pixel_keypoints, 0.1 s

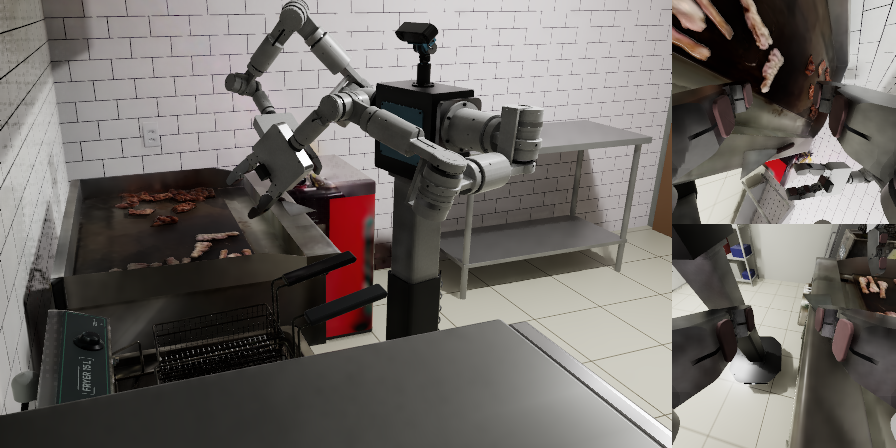R -112 -182 2184, 44 75 -50, -86 18 -48, 101. L -271 -78 1852, -58 47 67, -52 -84 14, 102. Base. Camera 1069, 0 -94 -34

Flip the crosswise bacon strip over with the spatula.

R454386500 L429428500398435500419486500 B509495503
